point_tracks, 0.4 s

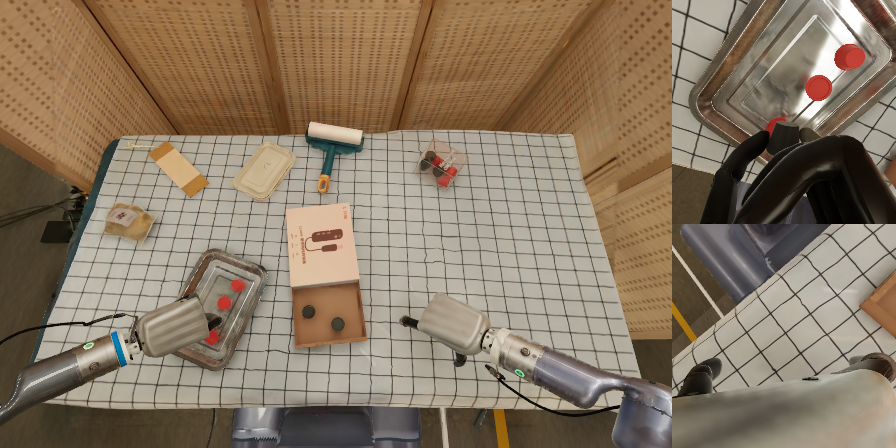R 190 233 605, -13 66 74, -77 -54 35, 106, tips -3 66 143, -4 160 140, -23 81 103, -33 82 79, -50 83 72. L -287 201 631, 1 42 91, 93 -33 14, 27, tips 15 93 116, 38 117 140, 35 78 87, 45 82 70, 57 85 57. Camera 748, 0 -37 -93
0: (456.3, 313.9, 0.516)
1: (459.4, 362.2, 0.583)
2: (404.3, 319.9, 0.627)
3: (-0.003, 0.066, 0.143)
4: (-0.004, 0.160, 0.140)
5: (-0.023, 0.081, 0.103)
6: (-0.033, 0.082, 0.079)
7: (-0.050, 0.083, 0.072)
10: (168.8, 311.4, 0.522)
11: (209.5, 316.2, 0.634)
12: (187.3, 324.5, 0.628)
13: (0.015, 0.093, 0.116)
14: (0.038, 0.117, 0.140)
15: (0.035, 0.078, 0.087)
16: (0.045, 0.082, 0.070)
17: (0.057, 0.085, 0.057)

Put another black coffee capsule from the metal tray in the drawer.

0: (456.3, 313.9, 0.516)
1: (459.4, 362.3, 0.583)
2: (404.2, 319.9, 0.627)
4: (-0.004, 0.161, 0.140)
10: (200.4, 307.4, 0.524)
11: (231.2, 313.6, 0.636)
12: (217.2, 319.6, 0.631)
13: (0.015, 0.093, 0.117)
